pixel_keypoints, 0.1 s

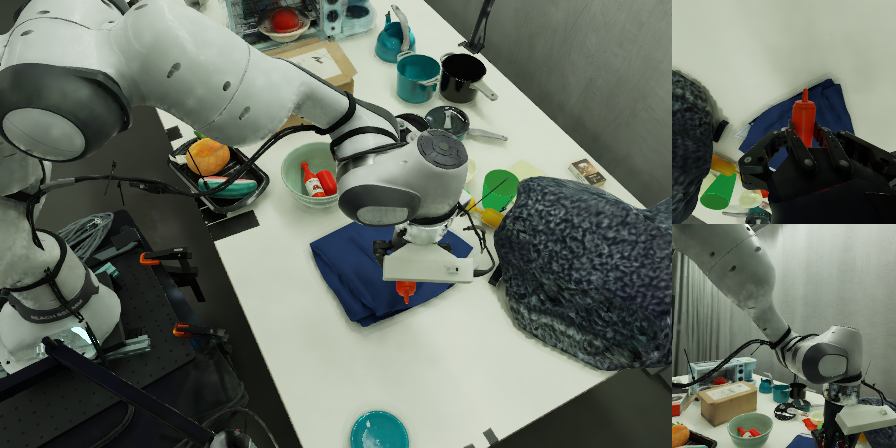R 129 89 955, -3 55 84, -100 -5 0, 35. Camera 929, 0 -58 -81

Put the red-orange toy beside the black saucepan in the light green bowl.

R563493513561545513550545513
